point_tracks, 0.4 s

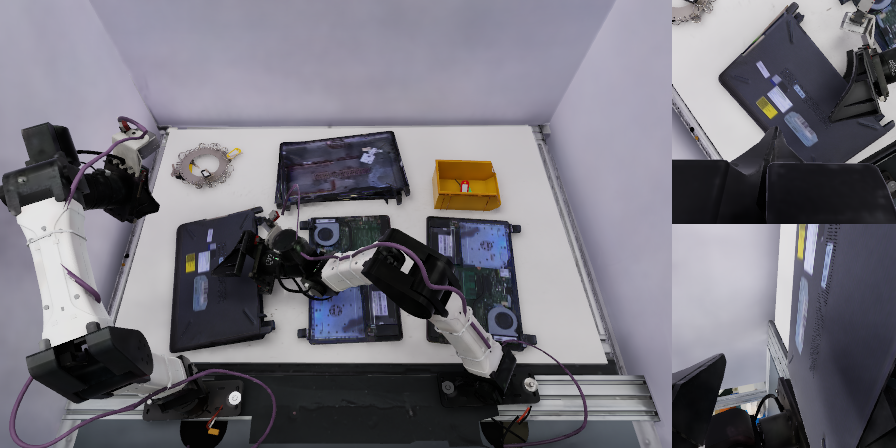R -240 121 958, -93 1 38, 34 44 83, 94. L -343 -37 795, 40 -13 91, 85 43 -31, 0. Camera 950, -3 -53 -85
0: (276.3, 279.4, 0.913)
1: (215.2, 268.6, 0.910)
2: (243.1, 285.5, 1.005)
10: (94.9, 210.9, 0.686)
11: (157.2, 206.6, 0.792)
12: (149.6, 202.1, 0.798)

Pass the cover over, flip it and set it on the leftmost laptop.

0: (276.5, 279.7, 0.914)
1: (215.7, 269.3, 0.914)
2: (244.3, 286.3, 1.008)
10: (94.9, 210.8, 0.686)
11: (157.2, 206.5, 0.792)
12: (149.6, 202.0, 0.798)
